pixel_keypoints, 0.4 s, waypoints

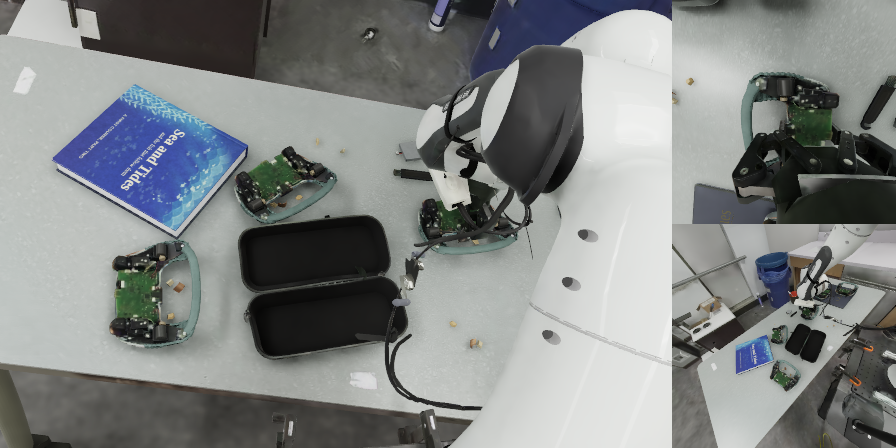R 210 -6 1124, -18 57 80, -26 -81 52, 68. Camera 888, 18 -54 -82

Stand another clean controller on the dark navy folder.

R642432500623512509613479491
